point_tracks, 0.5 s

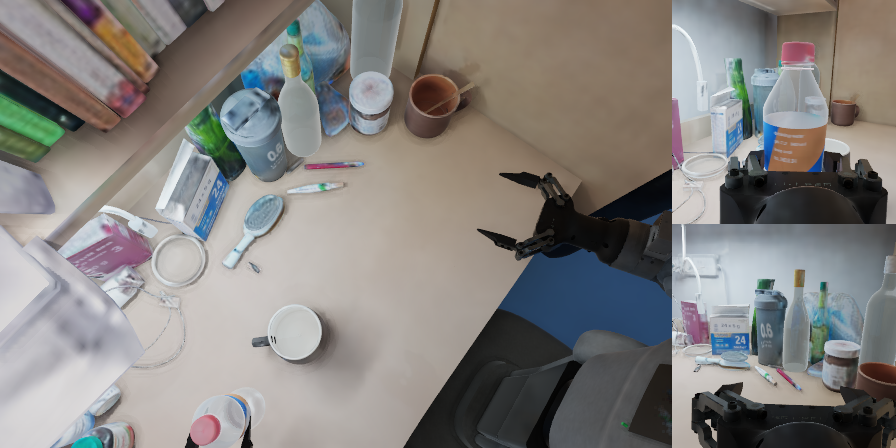R 245 -37 693, -88 -33 35, 44 -86 27, 103. L -152 272 599, 18 -88 45, 98 17 -7, 61. Camera 800, -1 -29 -96
0: (567.4, 226.4, 0.651)
1: (474.8, 234.4, 0.677)
2: (500.9, 169.8, 0.710)
10: (199.4, 521.6, 0.545)
11: (255.1, 425.1, 0.596)
12: (199.1, 413.7, 0.601)

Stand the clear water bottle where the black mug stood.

10: (200.9, 518.1, 0.555)
11: (250.6, 422.2, 0.605)
12: (204.4, 413.1, 0.609)
